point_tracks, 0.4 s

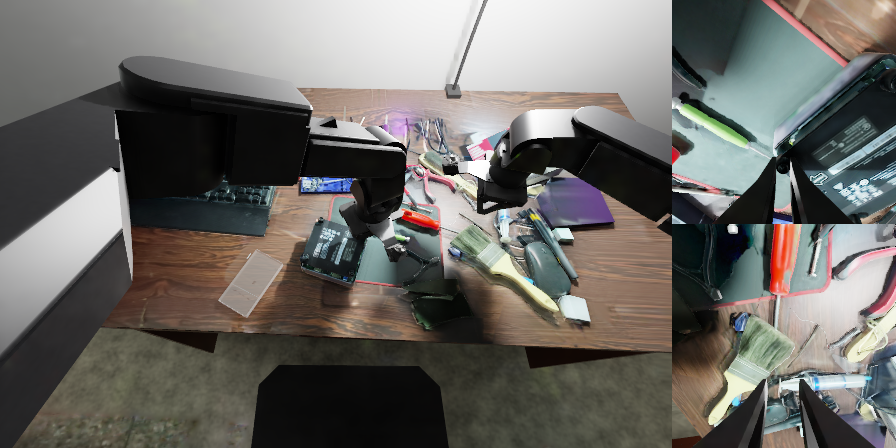R 286 -38 579, 1 50 87, 26 -84 48, 24. L 60 18 619, -4 47 88, -91 35 -24, 10. Base. Camera 603, -1 -49 -87
0: (515.2, 162.8, 0.475)
1: (483.3, 214.0, 0.569)
2: (483.8, 195.6, 0.590)
10: (374.0, 201.5, 0.514)
11: (358.5, 235.5, 0.616)
12: (371.4, 230.2, 0.623)
base: (0.000, 0.000, 0.000)

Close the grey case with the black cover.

0: (515.1, 162.8, 0.475)
1: (483.2, 214.2, 0.568)
2: (483.7, 195.4, 0.590)
10: (375.6, 205.8, 0.515)
11: (362.0, 237.6, 0.618)
12: (370.6, 234.1, 0.623)
